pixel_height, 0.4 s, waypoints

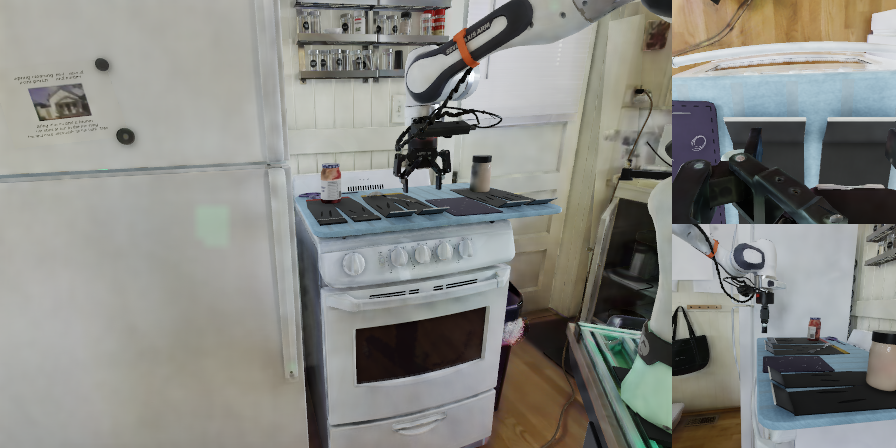R 223 188 913, 3 100 -1, -98 2 -18, 88. Camera 311, -1 28 96, 100 4 0

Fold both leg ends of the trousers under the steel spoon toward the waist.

R423196114500498503499
